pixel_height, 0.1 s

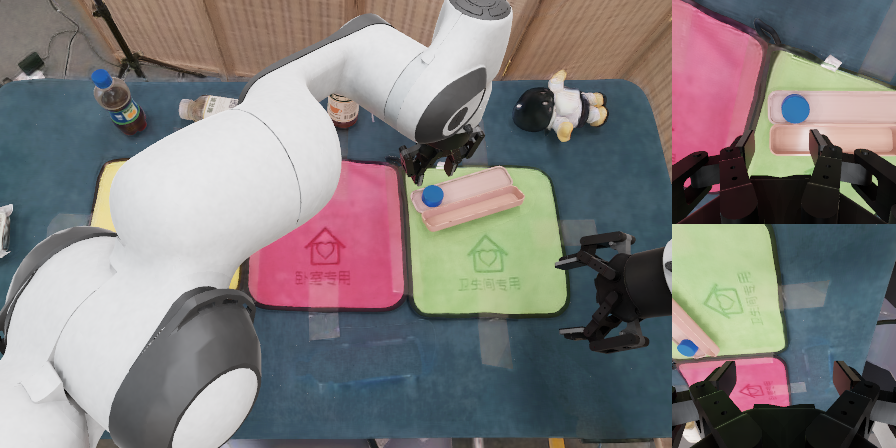R 320 629 133, -42 91 5, -10 0 -100, 85. L 176 713 367, 4 99 -12, 94 0 33, 49. Camera 836, 1 93 36, 100 -1 0

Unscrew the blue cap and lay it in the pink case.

done
